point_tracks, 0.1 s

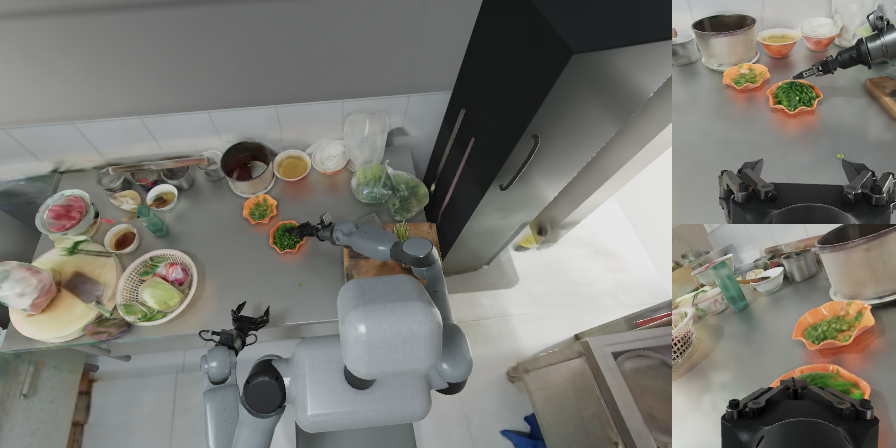R -218 28 1522, -85 0 52, 43 -56 71, 2. L -284 290 1264, 18 -43 89, 98 15 -13, 89. Camera 1430, -2 -48 -87
0: (308.3, 231.0, 1.459)
1: (284.4, 232.0, 1.514)
2: (287.2, 229.1, 1.530)
10: (243.5, 327.4, 1.158)
11: (271.8, 307.2, 1.257)
12: (242.8, 301.8, 1.271)

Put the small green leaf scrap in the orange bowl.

0: (307.9, 231.4, 1.460)
1: (284.1, 232.4, 1.515)
2: (286.7, 229.7, 1.530)
